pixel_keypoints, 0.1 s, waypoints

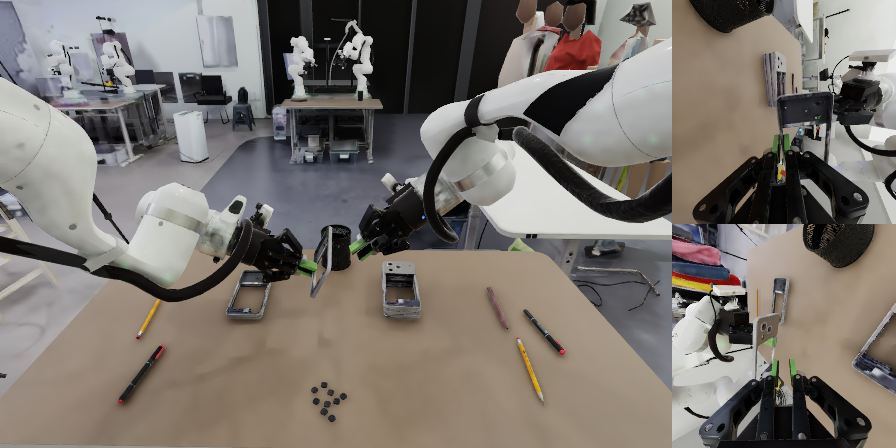R 49 55 784, -76 61 22, 61 59 53, 17. L -56 94 798, 91 37 19, 41 -81 -41, 5. Camera 585, 0 -89 -46

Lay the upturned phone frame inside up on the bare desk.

R567488498520543507530553503 L423536490476569501472578497
